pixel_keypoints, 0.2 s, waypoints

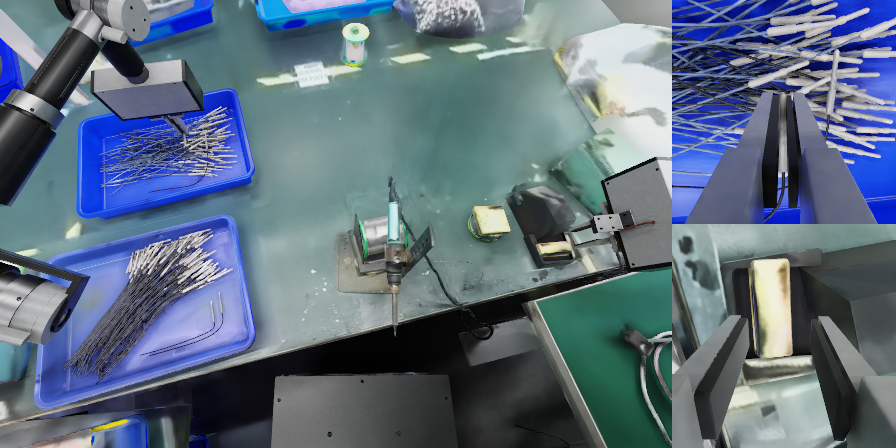R 451 24 583, -17 29 94, -4 -96 29, 25. L -332 -205 679, -3 26 97, 99 -16 7, 2. Camera 638, 0 -39 -92

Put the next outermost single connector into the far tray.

R813490503744536503739505501 L320309519353362515346363516
